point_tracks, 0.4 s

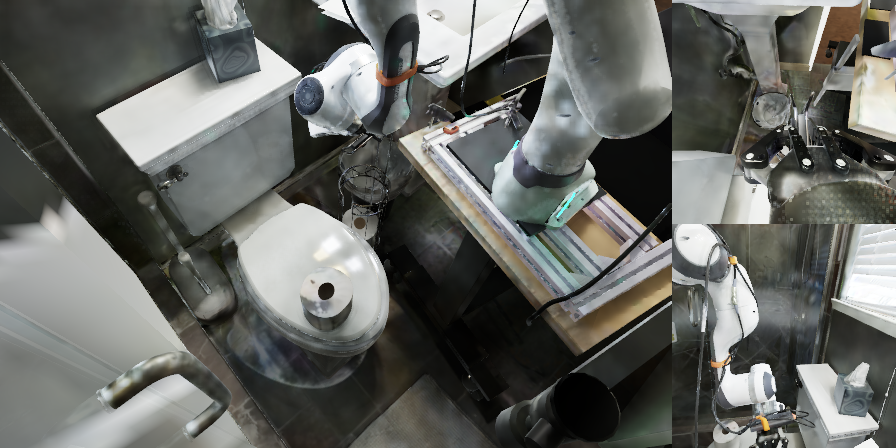R 96 -242 1105, 43 -1 90, 73 59 -34, 26. Camera 1161, 0 -53 -85
0: (355.3, 119.8, 0.997)
1: (366.9, 124.8, 1.113)
2: (380.5, 134.0, 1.097)

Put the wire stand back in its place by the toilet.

0: (362.2, 135.7, 1.035)
1: (376.7, 142.3, 1.147)
2: (382.5, 146.3, 1.139)
